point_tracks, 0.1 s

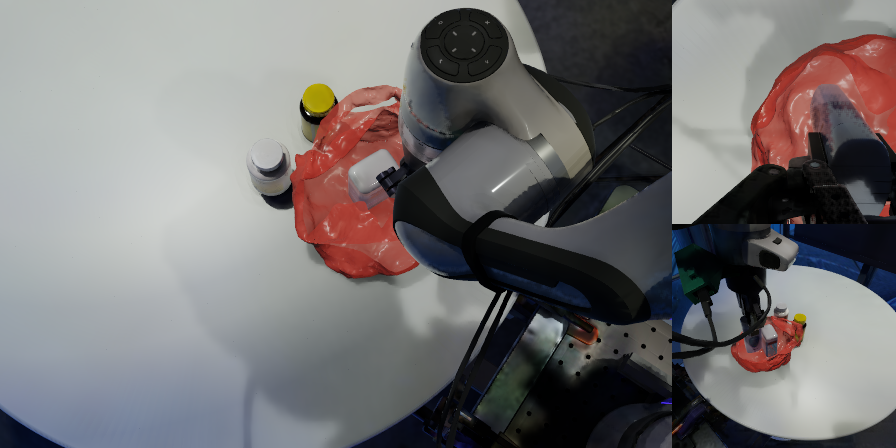R 105 -54 1061, 1 25 97, -83 54 -13, 30. Camera 1184, 0 -25 -97
0: (438.9, 140.9, 0.945)
1: (446.5, 164.9, 1.065)
2: (410.3, 188.6, 1.058)

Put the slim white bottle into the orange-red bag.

0: (431.1, 150.7, 0.987)
1: (428.8, 179.7, 1.104)
2: (414.9, 188.7, 1.102)
